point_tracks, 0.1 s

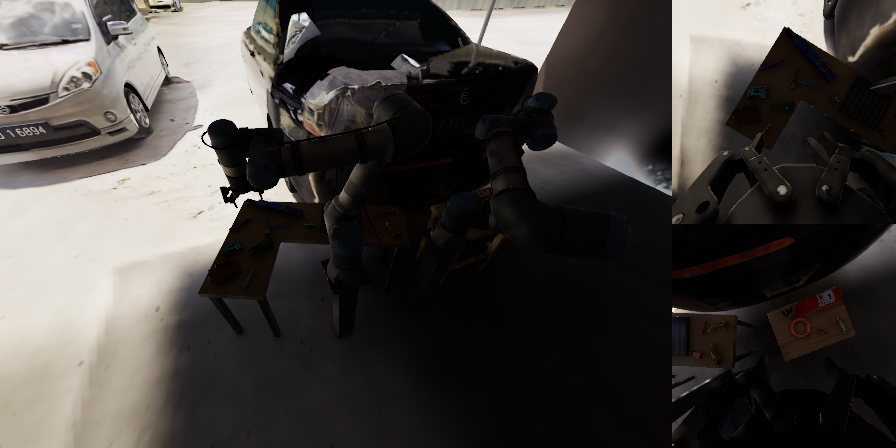R 674 -239 1054, 1 51 86, 100 -1 0, 88. L -320 -81 898, -8 52 85, 88 -36 30, 88. Camera 1448, 0 -70 -71
0: (508.7, 146.9, 0.951)
1: (479.6, 168.8, 1.054)
2: (504.5, 168.6, 1.054)
10: (240.8, 180.0, 0.796)
11: (263.3, 197.3, 0.914)
12: (234.4, 207.1, 0.882)

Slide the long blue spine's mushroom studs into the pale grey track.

10: (231.3, 175.9, 0.808)
11: (257.0, 192.0, 0.924)
12: (229.6, 204.4, 0.895)
